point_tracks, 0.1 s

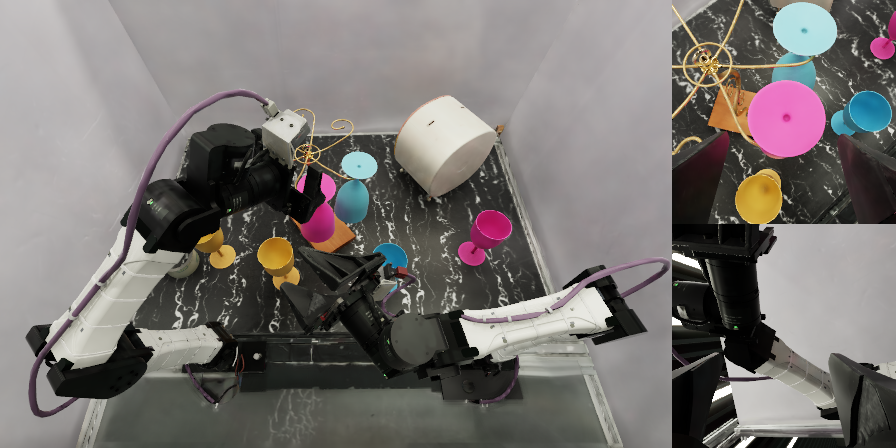R -54 72 484, -63 -70 34, -37 65 66, 88. L -62 -75 591, 60 -36 72, 76 55 -35, 88. Camera 852, -3 -51 -86
0: (351.9, 336.6, 0.444)
1: (311.6, 250.1, 0.448)
2: (290.2, 290.2, 0.520)
10: (251.2, 203.9, 0.505)
11: (324.4, 198.7, 0.572)
12: (282.0, 169.0, 0.610)

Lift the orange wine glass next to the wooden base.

0: (351.9, 336.7, 0.444)
1: (311.6, 250.2, 0.448)
2: (290.2, 290.3, 0.520)
10: (229.3, 234.2, 0.517)
11: (301.8, 227.9, 0.590)
12: (260.7, 198.9, 0.628)
